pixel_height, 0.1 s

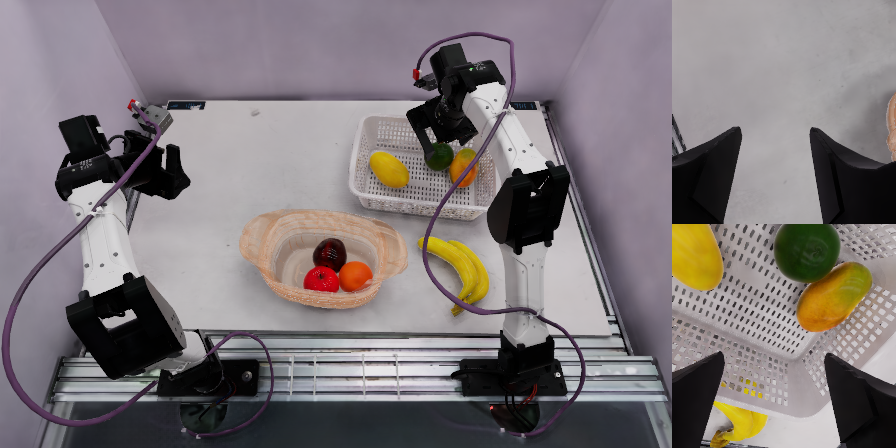R 228 765 673, -3 93 38, 92 -12 38, 81. L -338 694 545, 34 59 73, 91 0 -42, 59. Camera 933, -2 85 52, 100 2 0

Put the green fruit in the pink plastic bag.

R439133160515487497501 L173175240500500500501
